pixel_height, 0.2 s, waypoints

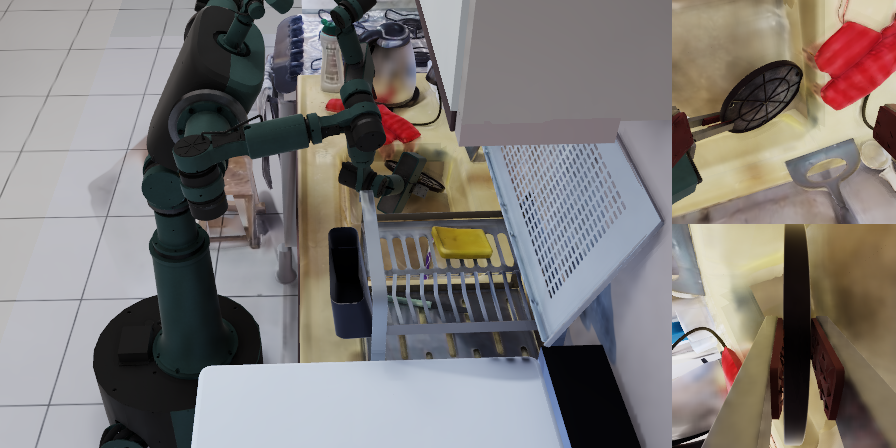R 199 1272 1678, 38 53 76, -41 83 -38, 11. L 85 1105 1758, 27 95 16, 11 -20 97, 85. Base. Head 20 49. Camera 1270, 0 64 77, 100 0 0

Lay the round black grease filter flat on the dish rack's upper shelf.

R415182000500500500489 L370107168501500500501 B500500500 E500500
